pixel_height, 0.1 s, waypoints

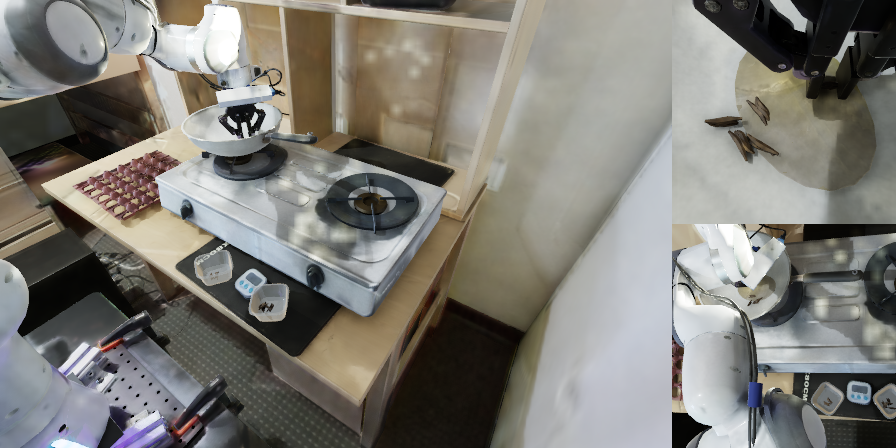R -269 475 930, 0 100 0, 94 0 34, 17. Camera 624, 0 65 76, 100 1 0

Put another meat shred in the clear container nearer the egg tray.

R245134172500501500499
